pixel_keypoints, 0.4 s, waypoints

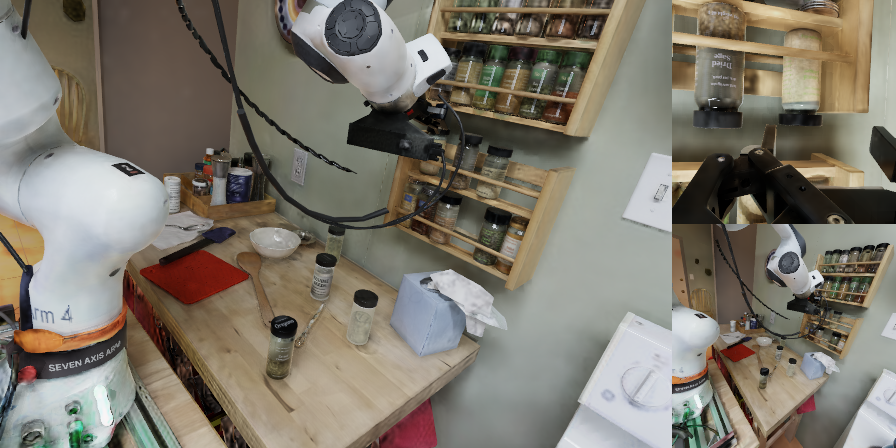R 168 -197 757, 44 11 89, -85 -29 45, 72. Camera 510, 17 -92 -36

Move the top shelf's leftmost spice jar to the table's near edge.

R564314501605357497561342502
